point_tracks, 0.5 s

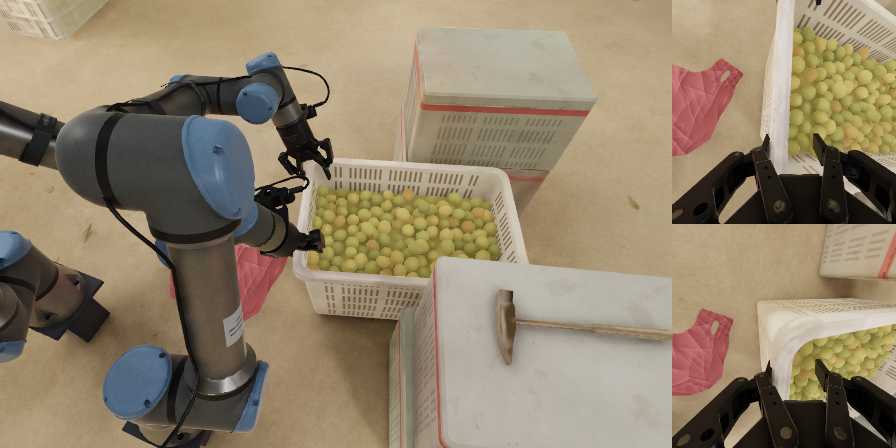R -47 -118 1049, 37 75 54, 92 -22 -32, 56. L -65 61 917, 35 26 90, 93 -22 -30, 57. Camera 1073, 0 -57 -82
0: (298.4, 138.8, 0.984)
1: (304.7, 182.5, 1.061)
2: (331.3, 174.9, 1.037)
10: (282.2, 239.1, 0.809)
11: (322.8, 247.5, 0.905)
12: (292.2, 254.2, 0.928)

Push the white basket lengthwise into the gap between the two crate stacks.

0: (295.7, 138.5, 0.985)
1: (302.5, 182.2, 1.062)
2: (328.9, 174.5, 1.037)
10: (275.9, 238.8, 0.813)
11: (316.9, 247.4, 0.909)
12: (286.9, 253.9, 0.932)
